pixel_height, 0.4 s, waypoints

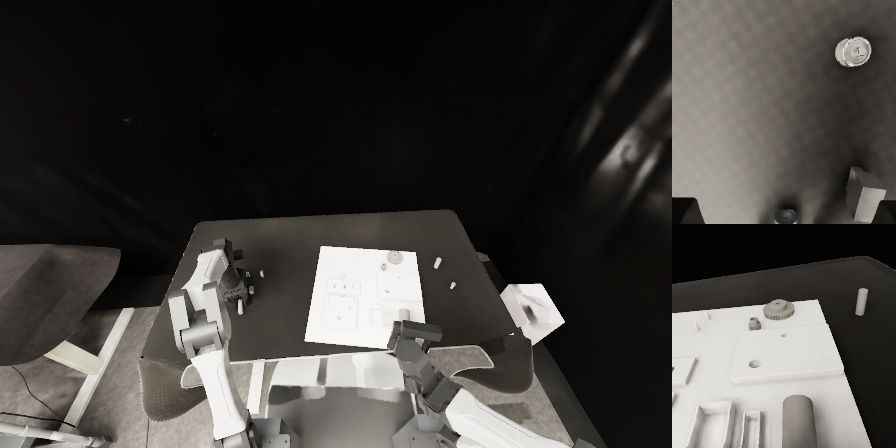R 187 792 325, 11 31 94, 99 8 -15, 55. L -347 851 443, -3 100 8, 96 1 28, 33. Camera 865, -1 72 70, 100 2 0

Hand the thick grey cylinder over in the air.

R403322068501494499499 L238300054500499500499
